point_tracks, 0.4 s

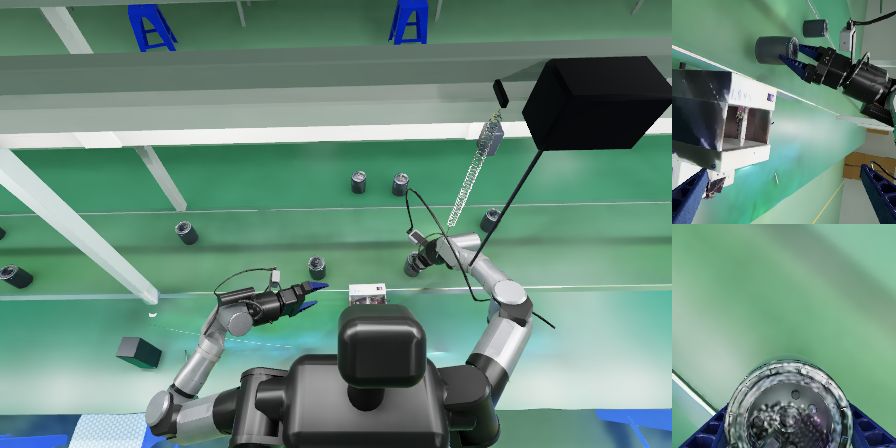R 304 141 1389, -31 22 92, 73 -57 38, 69. L -51 218 1135, 80 -15 58, 37 -64 -67, 100. Camera 1345, -3 -55 -83
0: (432.9, 256.4, 1.278)
1: (407.9, 267.8, 1.372)
2: (422.9, 253.8, 1.406)
10: (286.1, 304.4, 1.065)
11: (326.5, 283.5, 1.095)
12: (313.4, 303.3, 1.176)

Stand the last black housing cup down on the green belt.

0: (431.2, 257.6, 1.306)
1: (409.9, 267.2, 1.407)
2: (421.3, 257.0, 1.431)
10: (284.9, 305.0, 1.064)
11: (325.6, 284.2, 1.095)
12: (311.6, 303.2, 1.177)
